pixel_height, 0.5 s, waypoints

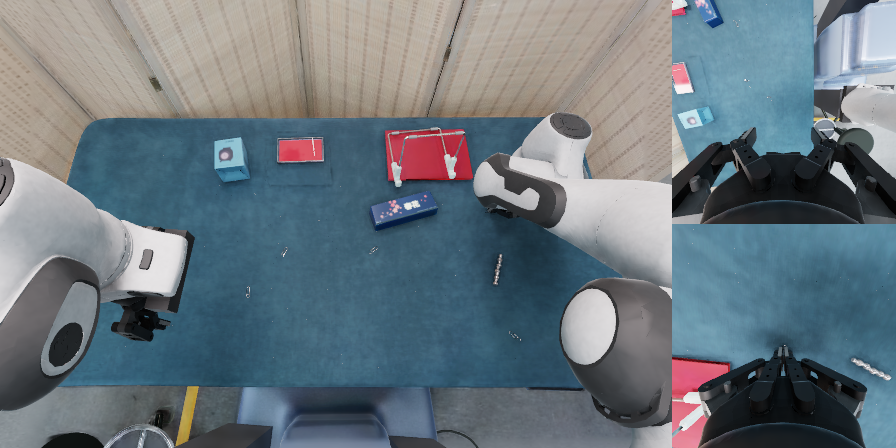R 397 842 394, 0 100 0, 14 0 -99, 1. L -251 545 115, 1 100 1, -8 1 -100, 85. Camera 866, 0 92 38, 100 0 0

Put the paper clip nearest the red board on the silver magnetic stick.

R495207024500501500531
